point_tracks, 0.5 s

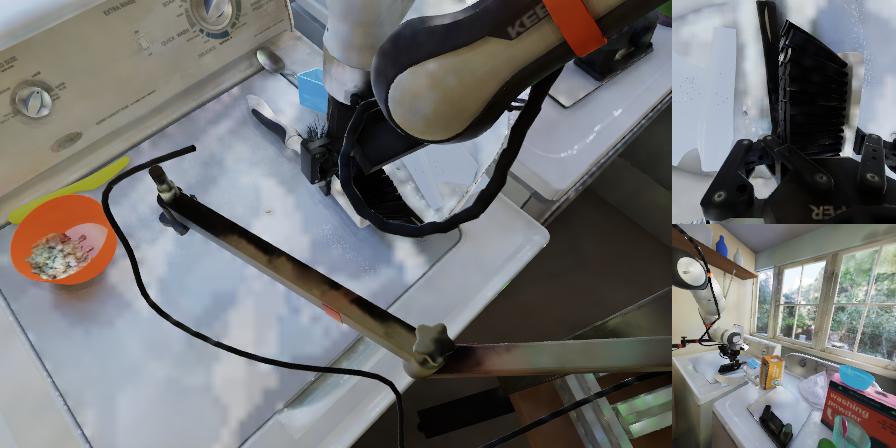R 17 -64 610, -7 54 84, -85 42 -33, 72. Camera 533, 0 -46 -89
0: (357.1, 115.3, 0.509)
1: (374.6, 166.7, 0.626)
2: (320.2, 191.6, 0.595)

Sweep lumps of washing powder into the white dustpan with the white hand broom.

0: (353.6, 120.8, 0.507)
1: (360.4, 176.4, 0.617)
2: (329.4, 190.7, 0.600)
